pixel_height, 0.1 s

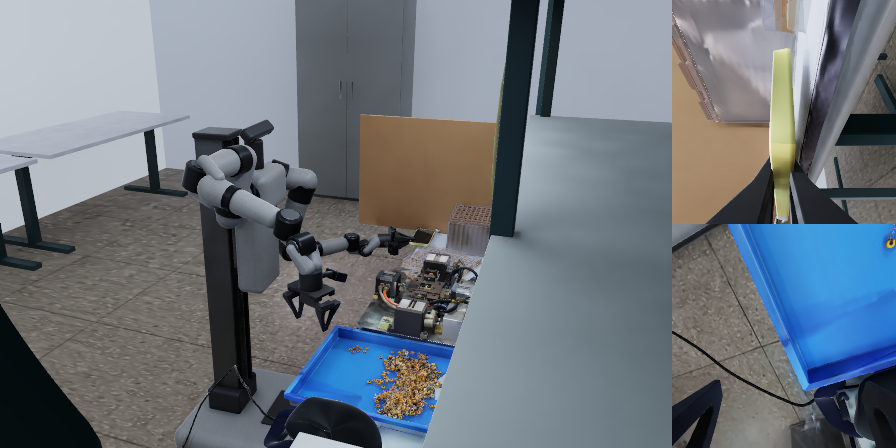R -59 711 1268, 0 100 0, 73 0 -68, 89. L 301 865 2188, 100 0 8, 0 100 0, 9. Base. Camera 881, 0 34 94, 100 0 0

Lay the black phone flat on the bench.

R311320170500500500501 L412240015500500500491 B500500500
